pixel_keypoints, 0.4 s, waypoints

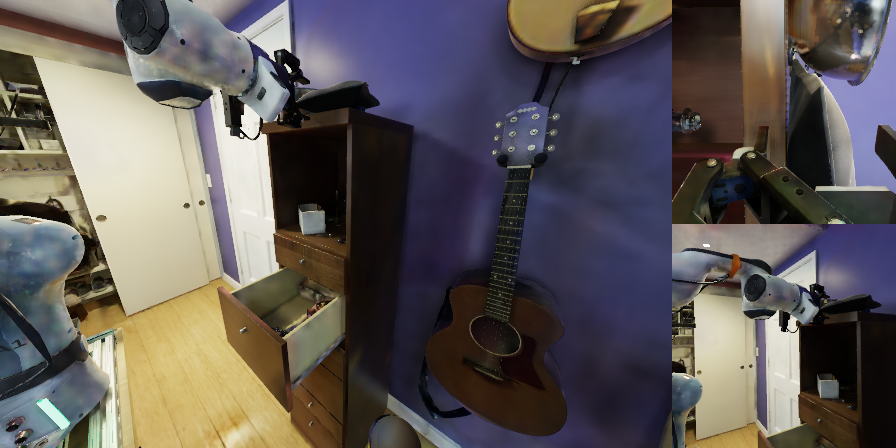R -75 -310 537, 43 -24 87, 2 -96 -27, 76. Camera 489, 0 -96 -30

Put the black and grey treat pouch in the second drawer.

R439294501471346499470288503
